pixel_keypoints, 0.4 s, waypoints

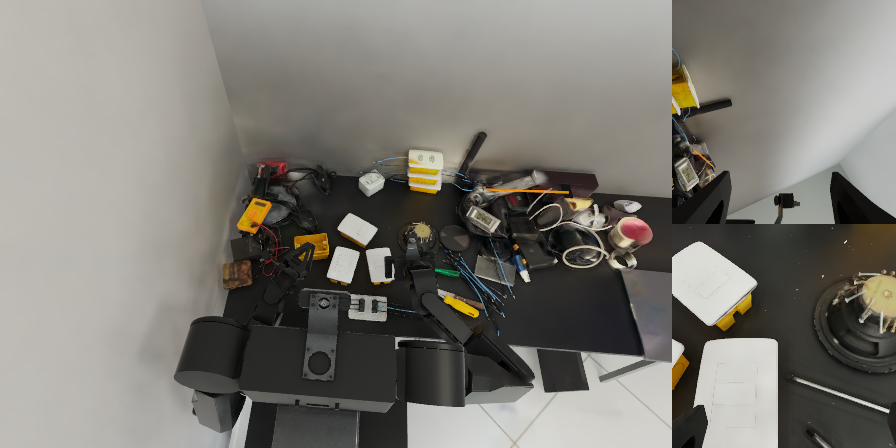R 206 102 1219, -11 -27 96, 99 -10 9, 99. L -76 66 1150, 58 -82 3, -13 -13 -98, 56. Camera 1221, 1 -53 -85

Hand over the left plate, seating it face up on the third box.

R595563470561543473603536471 L449586500471533496476536504
